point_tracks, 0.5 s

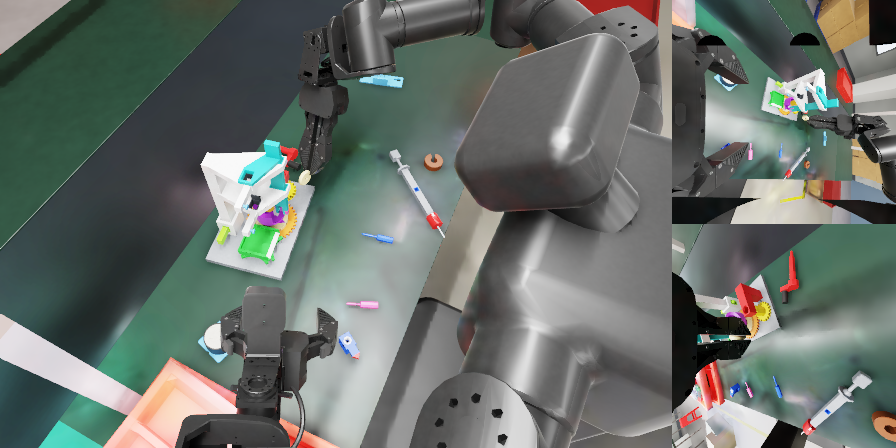R -49 -120 975, -18 84 50, 82 41 -40, 8. L -85 135 731, -6 -25 97, 100 5 7, 108. Camera 886, 0 -52 -85
0: (321.9, 111.6, 0.914)
1: (307.2, 164.5, 0.981)
2: (317.9, 169.4, 0.969)
10: (277.1, 348.8, 0.615)
11: (322.7, 311.3, 0.735)
12: (241.1, 308.0, 0.726)

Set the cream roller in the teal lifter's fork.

0: (300.1, 115.8, 0.898)
1: (291.5, 168.3, 0.971)
2: (300.4, 170.7, 0.968)
10: (278.1, 356.4, 0.609)
11: (322.1, 313.5, 0.730)
12: (240.2, 322.6, 0.722)
